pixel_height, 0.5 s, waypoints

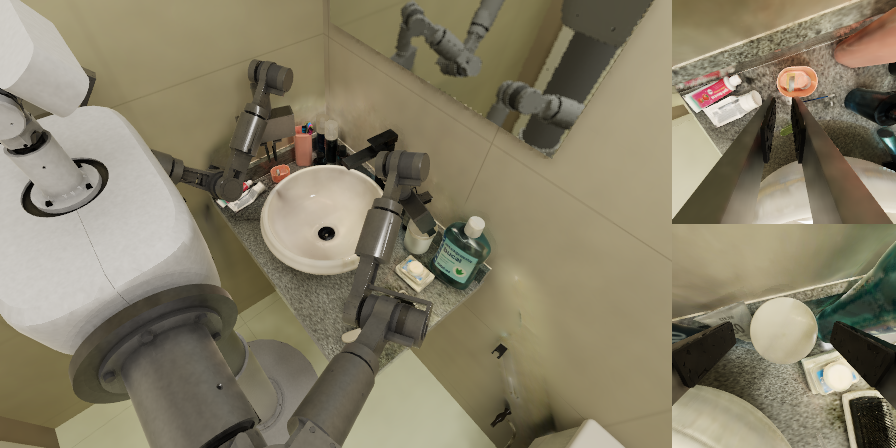R 245 823 629, 45 87 20, 41 0 -91, 94. L -211 827 889, -2 100 6, 94 0 34, 14. Camera 955, 0 80 60, 100 0 0

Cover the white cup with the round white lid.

R413232174499500501501 L272158127500500500500
